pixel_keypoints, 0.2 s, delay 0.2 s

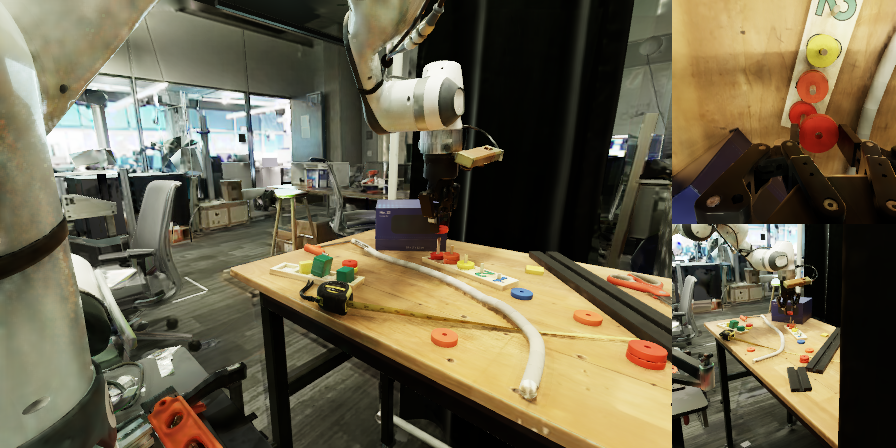R 243 4 776, 8 96 27, -73 24 -64, 36. Camera 267, -2 -98 -21

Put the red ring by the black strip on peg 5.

R602434514605507508597513520
